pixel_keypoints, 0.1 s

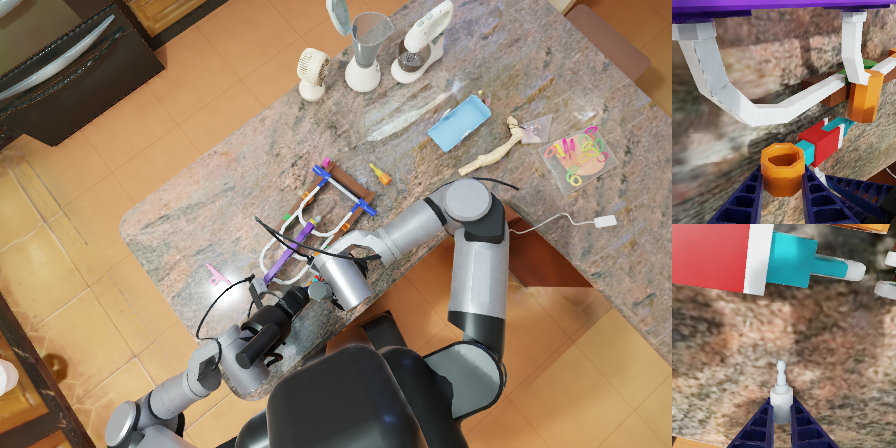R 51 163 933, 7 21 98, 47 -87 15, 12. L -66 169 899, 40 -35 84, 49 -70 -52, 26. Camera 960, 0 -17 -99

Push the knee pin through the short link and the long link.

R518587488517594491520584489 L451635500477592508473600493
